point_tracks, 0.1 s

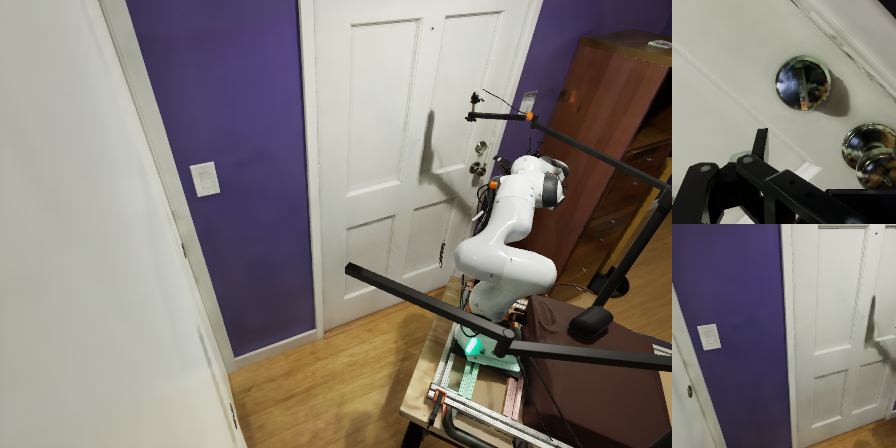R 756 -294 1749, -50 -61 62, 54 34 77, 88. Camera 1095, 0 -78 -62
0: (516.4, 175.2, 1.675)
1: (493.7, 156.3, 1.708)
2: (498.5, 167.0, 1.791)

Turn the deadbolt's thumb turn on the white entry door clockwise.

done
